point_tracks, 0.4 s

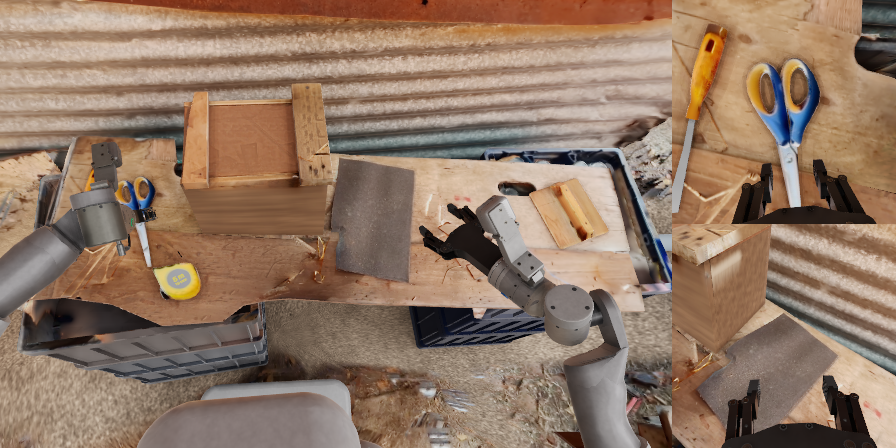R 182 -5 773, -53 -52 67, 79 -59 17, 59. L -402 -11 882, -22 -2 97, 95 -22 21, 40. Camera 889, 12 -40 -91
0: (491.5, 260.3, 0.693)
1: (422.3, 234.3, 0.766)
2: (456.2, 208.0, 0.780)
10: (121.0, 219.2, 0.765)
11: (151.7, 215.2, 0.888)
12: (120.5, 221.8, 0.876)

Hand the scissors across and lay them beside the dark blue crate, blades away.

0: (491.6, 260.2, 0.693)
1: (422.5, 234.2, 0.766)
2: (456.1, 208.0, 0.780)
10: (125.4, 218.3, 0.776)
11: (153.3, 214.3, 0.900)
12: (122.6, 222.1, 0.885)
